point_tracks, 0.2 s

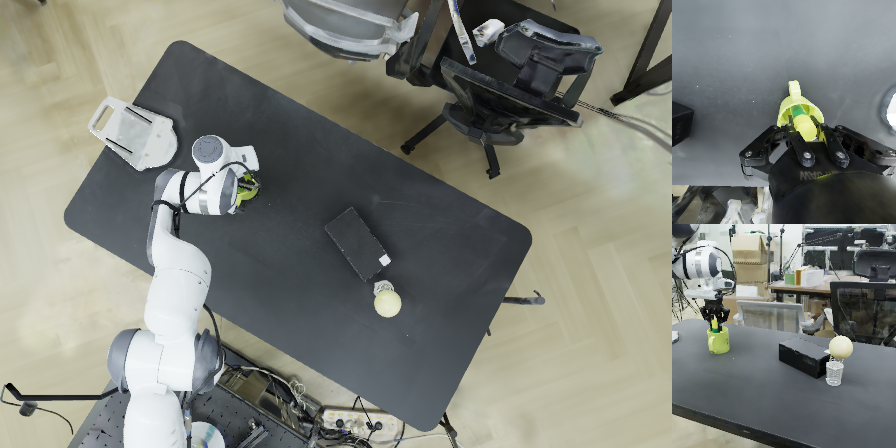R -285 -120 1495, 0 14 99, -88 -47 6, 31. Camera 1574, 0 -12 -99
0: (228.7, 172.5, 1.376)
1: (244.7, 186.5, 1.493)
2: (229.4, 178.4, 1.496)

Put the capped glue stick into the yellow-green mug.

0: (230.4, 171.2, 1.388)
1: (241.9, 181.9, 1.507)
2: (235.8, 178.7, 1.508)
